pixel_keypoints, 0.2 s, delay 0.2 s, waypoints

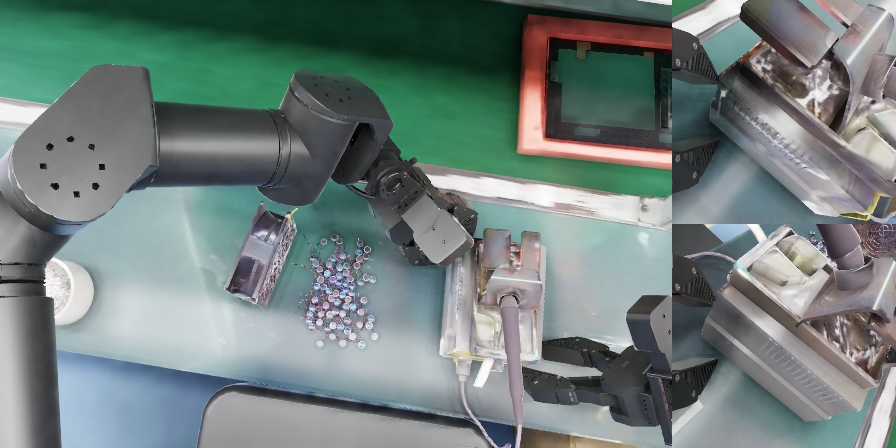R 266 185 878, -57 0 82, 73 -46 51, 51. L 157 24 915, 49 32 81, -74 64 19, 52. Camera 924, 0 -21 -98

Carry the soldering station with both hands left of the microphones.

R777721496682714501705680492 L586498492602558492633521496
